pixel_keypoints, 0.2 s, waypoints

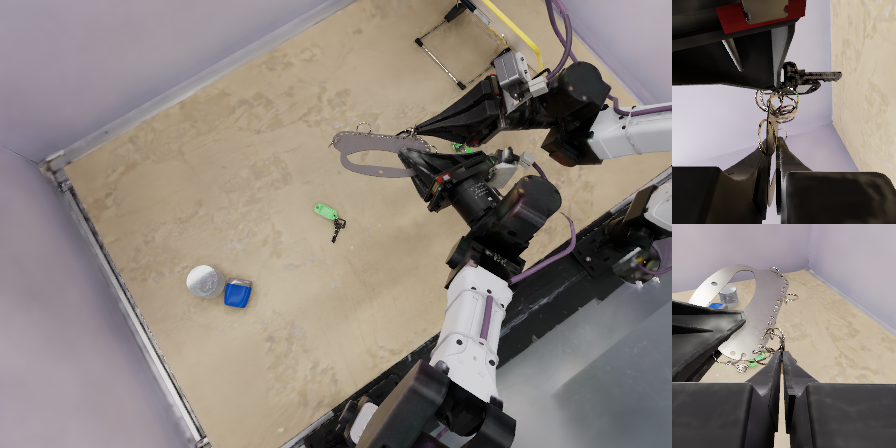R 140 -151 648, -99 9 -14, -12 -97 20, 2. L 113 -106 632, -49 -77 40, -8 50 86, 5. Camera 809, 0 -24 -97

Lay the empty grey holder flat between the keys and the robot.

R664341478592354480591338476 L619484485579388476581377481
